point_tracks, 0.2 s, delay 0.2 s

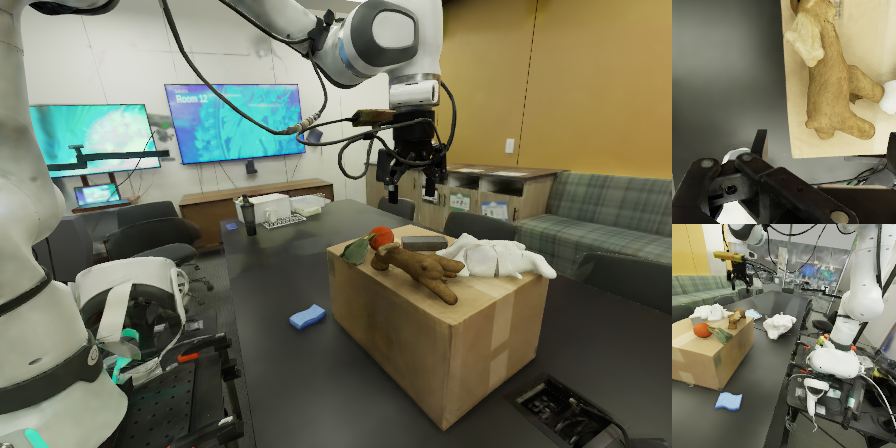R 151 -47 545, 6 95 30, 90 -19 39, 88. Camera 596, -7 -95 -30
0: (413.4, 137.4, 0.509)
1: (389.9, 204.9, 0.524)
2: (432.8, 196.6, 0.566)

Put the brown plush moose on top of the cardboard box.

done
